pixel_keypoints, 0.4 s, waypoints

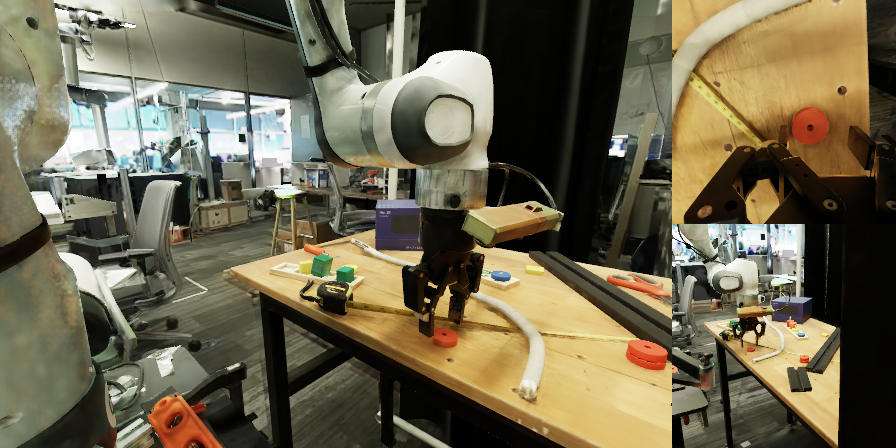R 149 141 469, 1 98 20, -84 12 -53, 54. Camera 267, -2 -98 -21

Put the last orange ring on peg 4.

R612541510623651507591671513
